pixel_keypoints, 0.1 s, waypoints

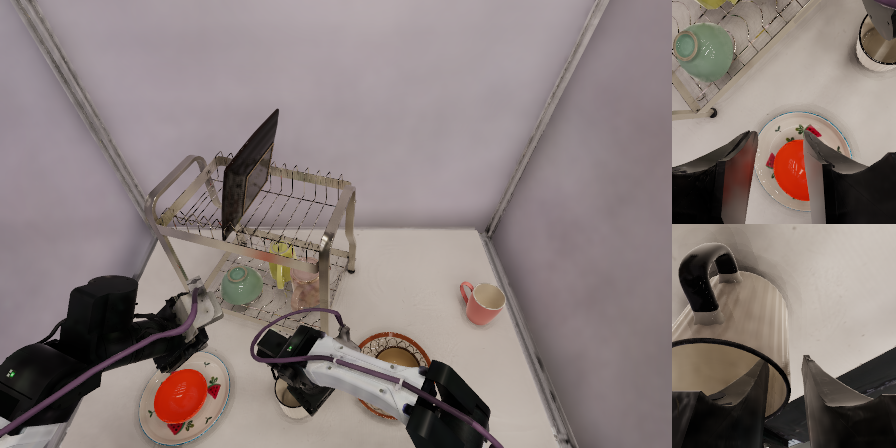R -57 385 733, 12 59 80, 72 50 -48, 22. L -244 199 611, 52 5 85, 53 77 -36, 32. Camera 877, 0 -69 -72

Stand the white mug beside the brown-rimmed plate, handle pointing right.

R463749504470756501481773505 L297690499372685497360643501
